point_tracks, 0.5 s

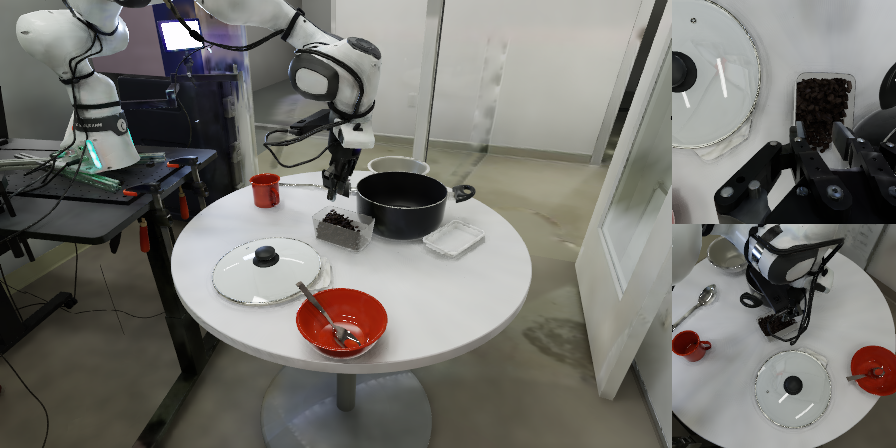R 0 -74 970, -16 76 63, 52 -48 71, 31. Camera 549, 0 -88 -48
0: (344.7, 149.1, 0.895)
1: (330.4, 197.6, 0.952)
2: (341.3, 188.6, 0.988)

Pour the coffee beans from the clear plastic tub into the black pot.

0: (354.1, 160.5, 0.877)
1: (339.4, 208.8, 0.937)
2: (350.5, 198.9, 0.972)
